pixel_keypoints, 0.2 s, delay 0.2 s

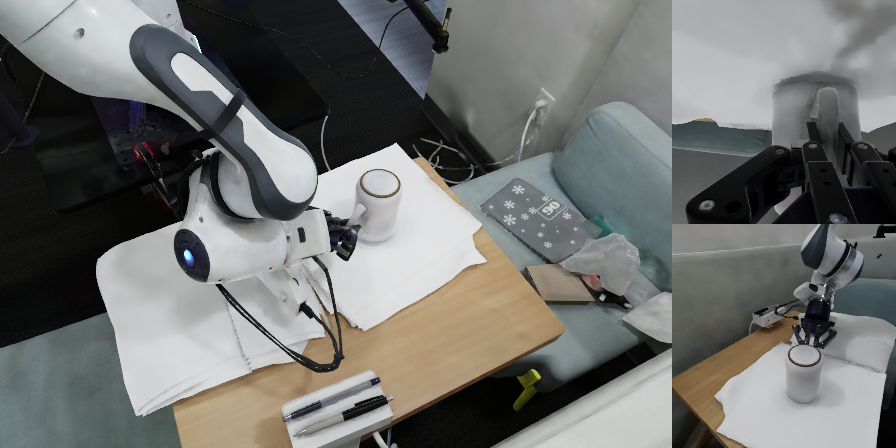R 27 7 818, 60 -9 79, -68 -59 44, 15. Camera 717, 0 -61 -79

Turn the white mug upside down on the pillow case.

R472528506519522508512512500
